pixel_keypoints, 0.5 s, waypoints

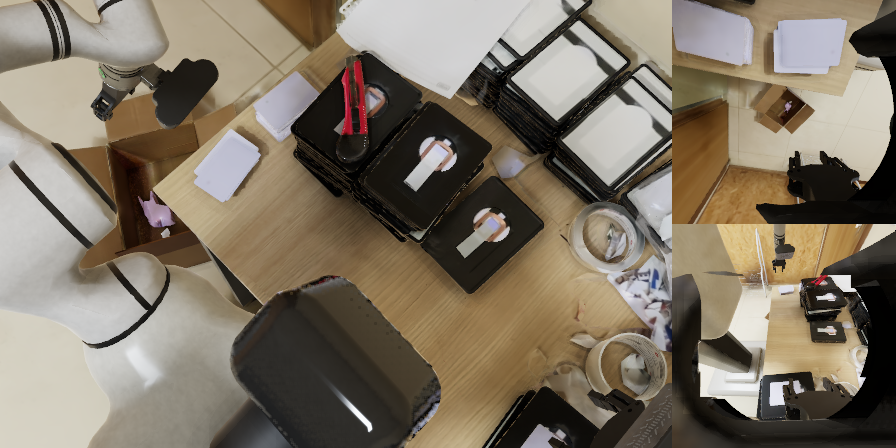R 262 213 780, -33 -4 94, 70 -68 22, 61. L -316 -181 1062, -31 12 94, -56 78 -28, 43. Camera 1011, 0 -31 -95

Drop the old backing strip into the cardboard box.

R830854500720843500769754501 L305313469294378475320336473
